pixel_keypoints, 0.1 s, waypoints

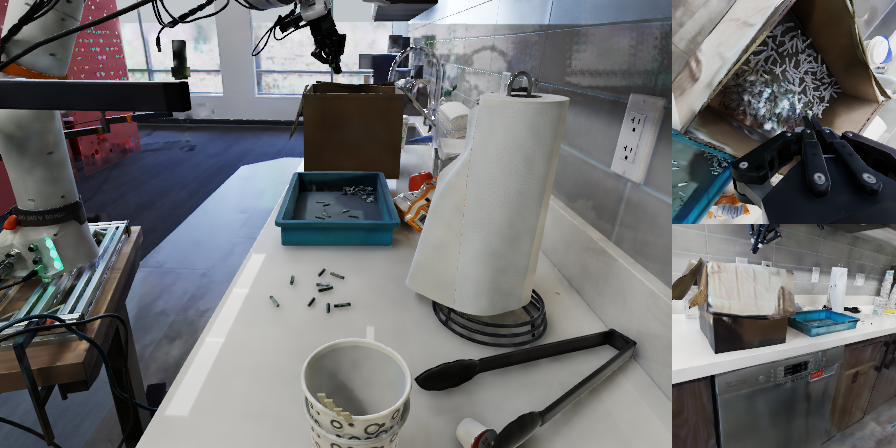R 3 -466 1255, 33 73 60, 68 -62 38, 5. Camera 380, 0 -92 -39

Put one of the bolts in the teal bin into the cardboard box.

R487208496498270497502267495
